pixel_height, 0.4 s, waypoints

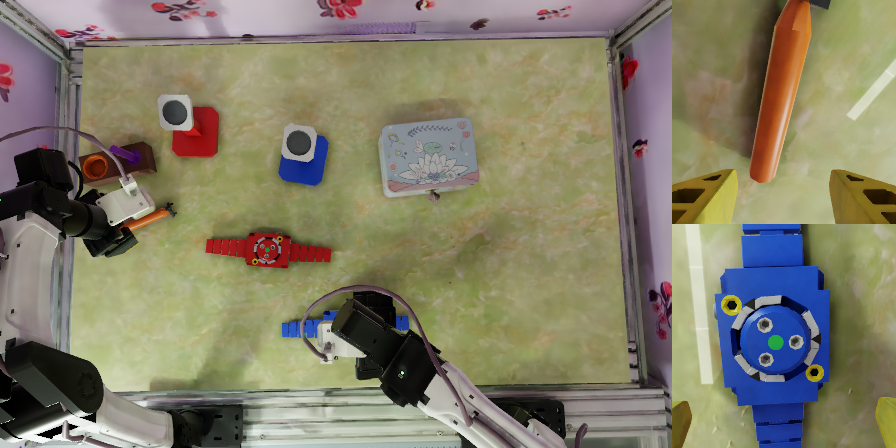R 50 805 -122, -23 97 4, -4 -5 100, 93. L -406 809 66, 6 100 -1, 58 -5 -81, 45. Camera 862, 0 100 9, 100 0 0

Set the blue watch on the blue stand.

R363329057500500500501 L117225069496409500501
